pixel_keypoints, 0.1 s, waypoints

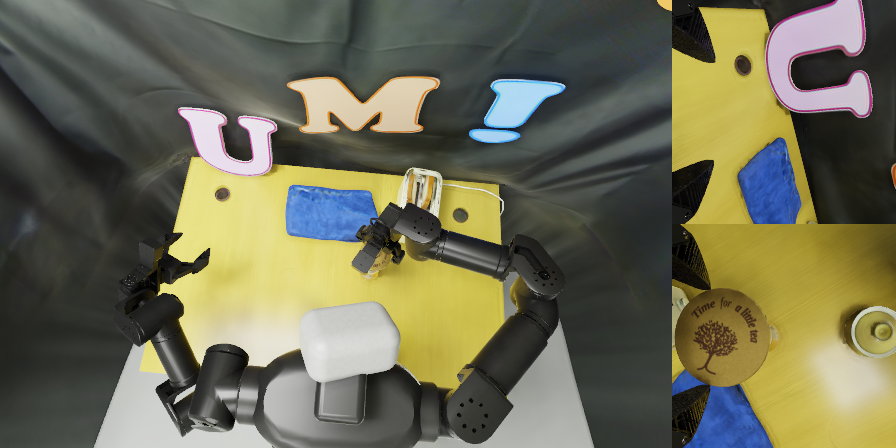R 124 82 1207, -1 34 94, -82 -54 18, 91. L -407 47 1185, 38 -50 78, 88 45 -14, 92. Camera 1384, 1 -34 -94

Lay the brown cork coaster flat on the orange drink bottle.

R545526506555557506526529505
